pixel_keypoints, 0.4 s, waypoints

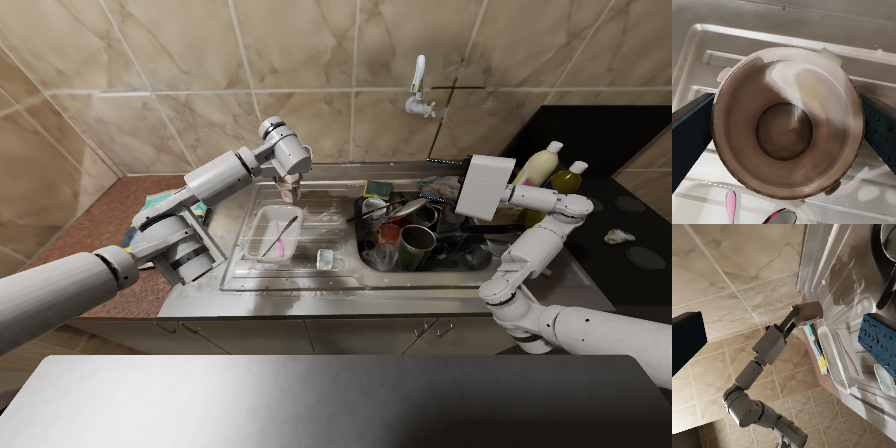R 264 -130 644, -84 -28 46, 0 85 52, 94. L -165 -160 772, -11 11 99, 98 -15 13, 79. Base. Head 0 49. Camera 614, 0 -66 -75

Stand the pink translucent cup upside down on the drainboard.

R622451501581408498573464502 L443402438471414431446427463 B500500499
